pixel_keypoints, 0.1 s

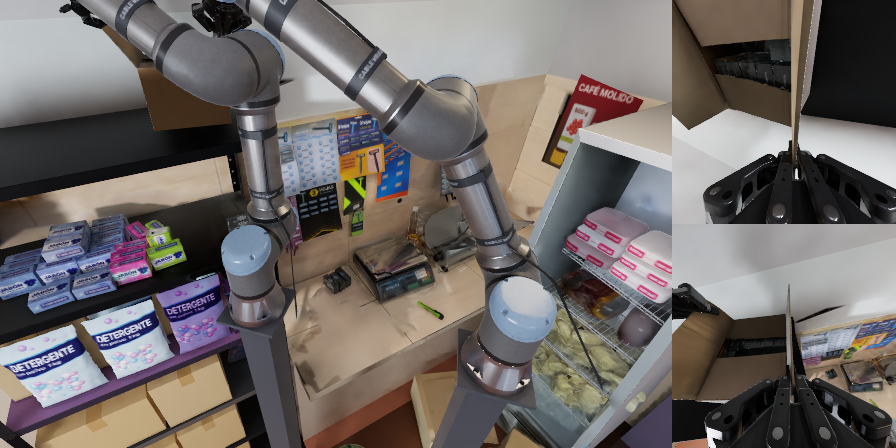R -279 -451 834, -36 22 91, 92 -9 38, 4. L -553 -505 909, 11 29 95, -86 50 -5, 4. Camera 748, 0 -80 -60

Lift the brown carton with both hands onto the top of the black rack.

R386169501380228503387229500 L254157502287222502294217502
